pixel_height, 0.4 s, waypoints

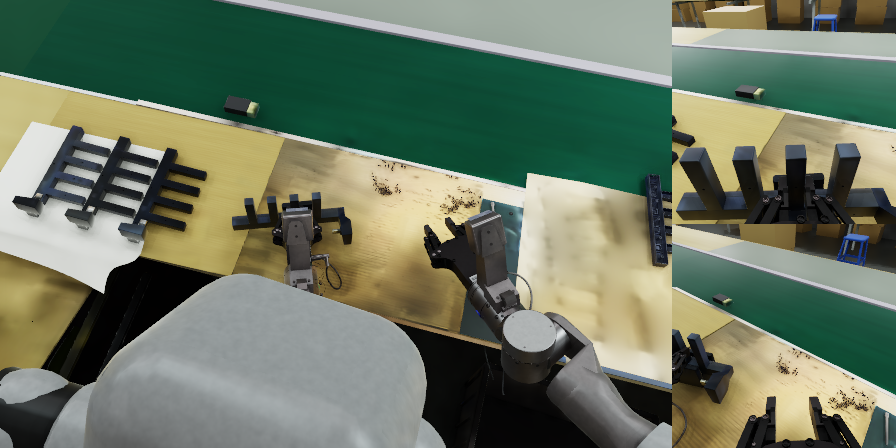R 173 850 425, -34 37 87, 93 0 37, 31. L -76 943 506, -11 26 96, 99 2 11, 14. Camera 1025, 0 89 45, 100 0 0

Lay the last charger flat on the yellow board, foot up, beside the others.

R440229174500501500501 L294207095500500500491
